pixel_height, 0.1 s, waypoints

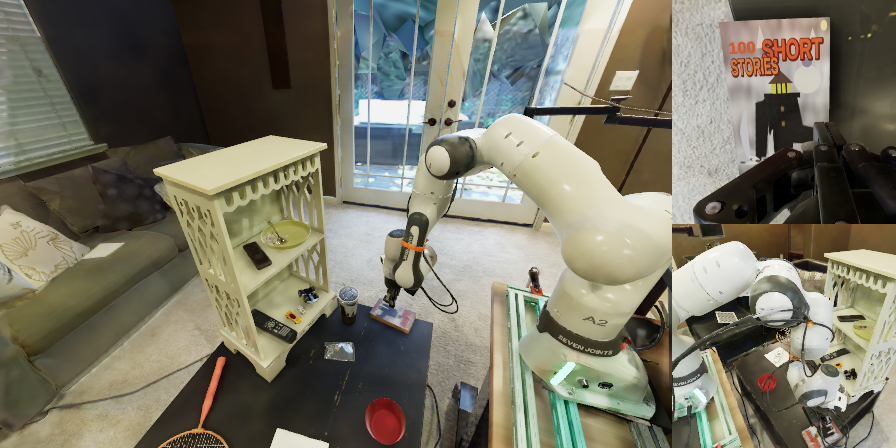R 190 859 774, 0 100 -1, -57 -1 -82, 0. Camera 967, -2 52 86, 100 4 0

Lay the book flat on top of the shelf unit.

R393304106501500500517
